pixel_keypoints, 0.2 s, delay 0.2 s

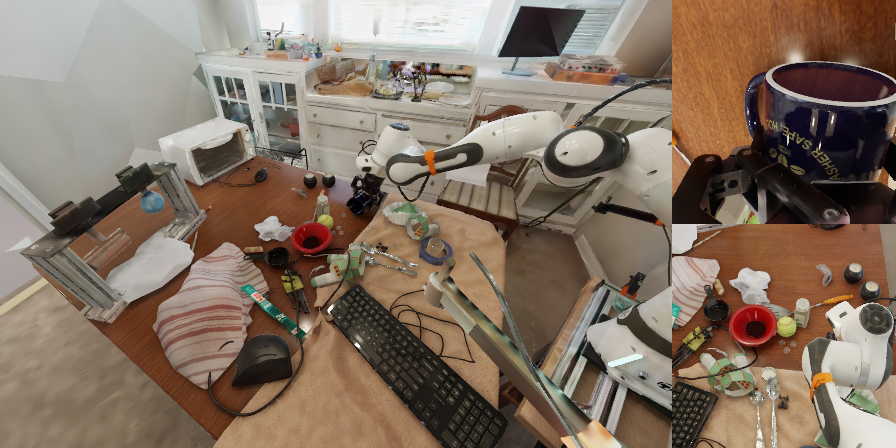R 107 -86 1021, -28 66 70, 74 61 -28, 83. Camera 677, 0 -74 -68

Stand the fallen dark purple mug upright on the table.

R536438514515465498532480515
